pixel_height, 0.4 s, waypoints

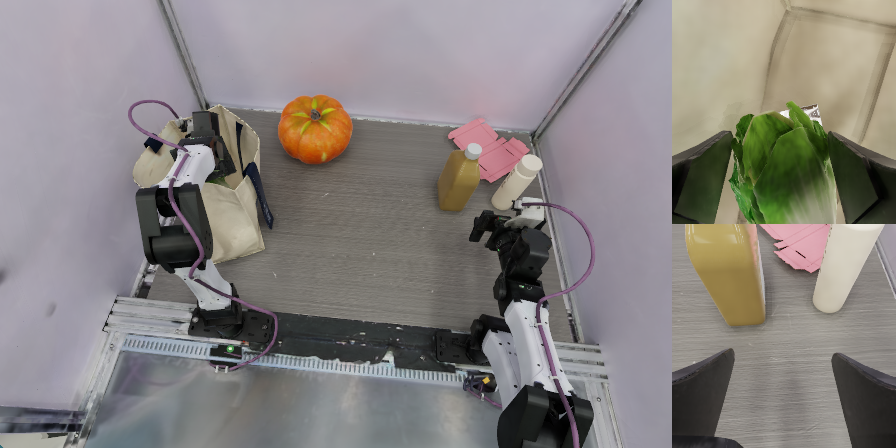R 421 781 446, 15 25 96, 99 -1 -15, 87. L -338 816 599, -42 79 45, 84 15 53, 83. Camera 929, 2 87 49, 100 -2 0

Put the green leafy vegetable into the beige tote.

R496223148500500500501 L210182095497500500459
